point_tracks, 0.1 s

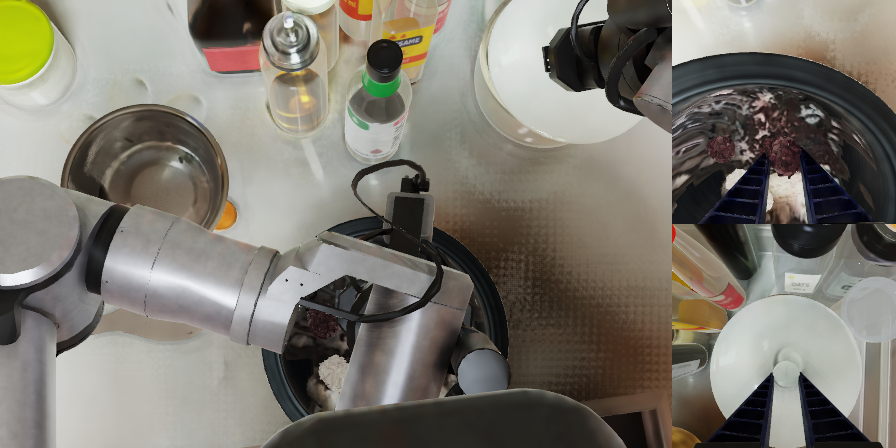R 240 -164 828, -8 -24 97, 98 -20 3, 26. L 70 82 863, 9 -4 100, 99 8 -9, 29. Camera 956, 0 -19 -98
0: (636.6, 60.7, 0.712)
1: (561.2, 58.5, 0.828)
2: (608.0, 49.2, 0.829)
10: (404.5, 325.0, 0.743)
11: (430.3, 308.2, 0.860)
12: (381.2, 303.7, 0.865)

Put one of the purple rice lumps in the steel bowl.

0: (652.4, 96.7, 0.705)
1: (582.6, 88.9, 0.820)
2: (602.3, 82.8, 0.821)
10: (406.4, 329.4, 0.682)
11: (428.0, 317.8, 0.801)
12: (379.2, 308.9, 0.804)
